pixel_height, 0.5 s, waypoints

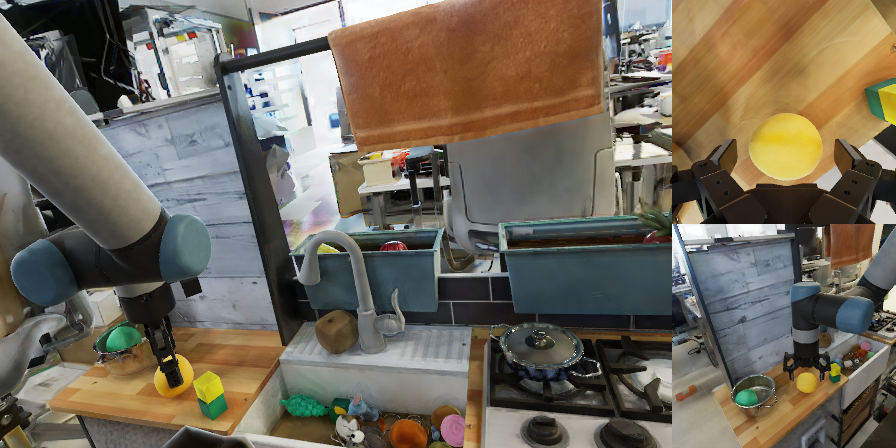R -353 382 585, -3 100 2, 46 3 -88, 85. Camera 428, -6 30 95, 98 19 0

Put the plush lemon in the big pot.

R174371038500500500501
